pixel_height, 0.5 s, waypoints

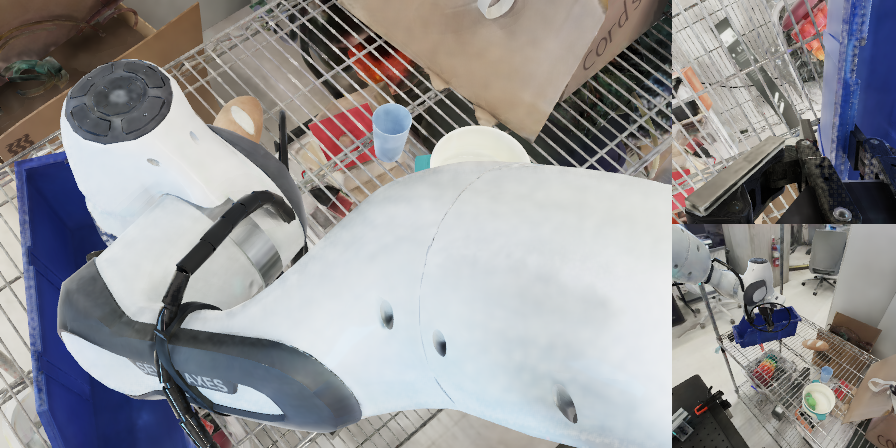R -173 731 325, -10 99 7, -96 -8 -27, 27. Camera 855, 0 88 47, 100 0 0

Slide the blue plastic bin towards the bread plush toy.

R160282118500500503473
